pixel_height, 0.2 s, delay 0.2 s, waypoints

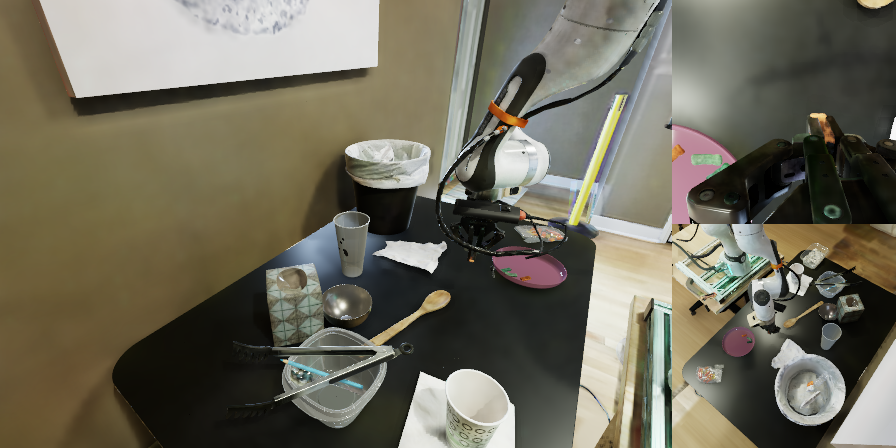R 346 489 723, -3 100 -6, -91 0 41, 8. Camera 567, -1 47 88, 100 3 0

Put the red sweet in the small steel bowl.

R452260093497504502501
